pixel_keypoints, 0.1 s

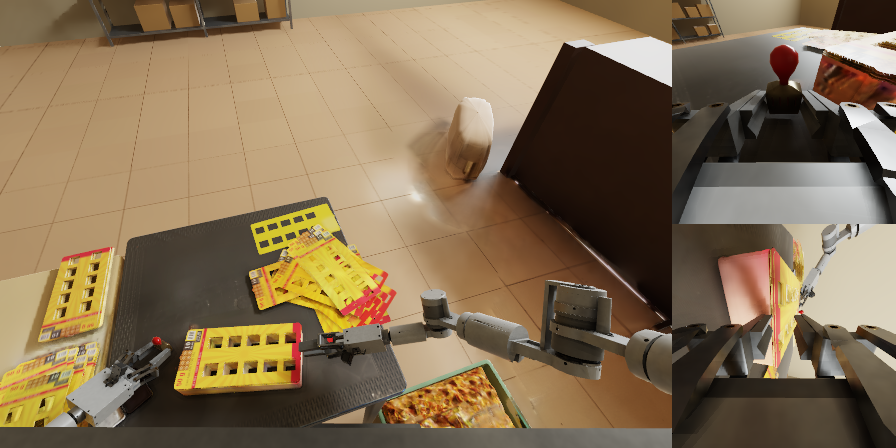R -77 330 844, -96 21 16, -26 -62 -74, 25. L -495 352 892, 39 -35 85, 90 33 -28, 37. Base. Camera 940, 0 -66 -76

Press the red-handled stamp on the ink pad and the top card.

R515676500474691503467681496 L283738503326691508321685497 B500500500
